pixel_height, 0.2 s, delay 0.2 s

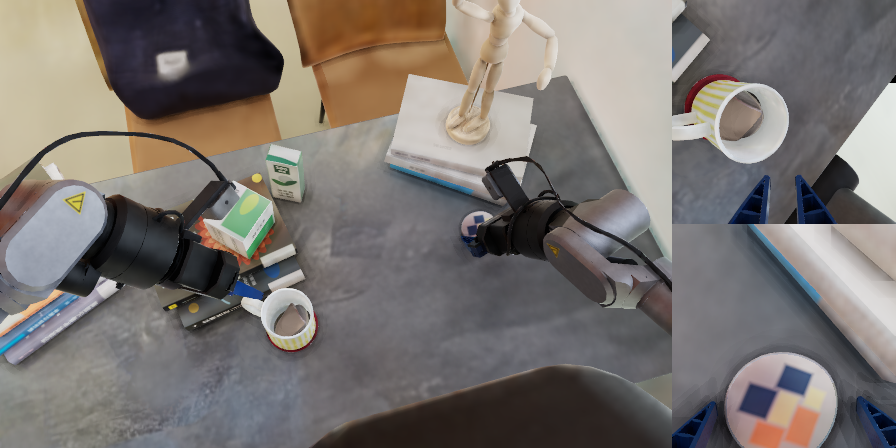R 266 885 364, -24 88 41, 86 -1 51, 82. L -115 704 193, 60 80 -4, 75 -58 -31, 14. Camera 902, 0 92 39, 100 0 0

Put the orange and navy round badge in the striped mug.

R482228009501500501470 L254286204485508507501
